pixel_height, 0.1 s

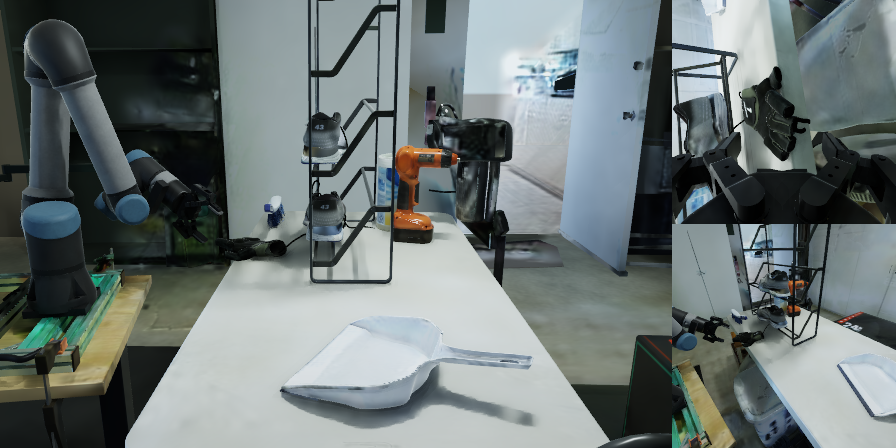R -322 391 1391, 77 53 -37, -51 85 16, 85. Camera 447, 0 27 96, 100 0 0

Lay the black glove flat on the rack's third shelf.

R213227054500500500501
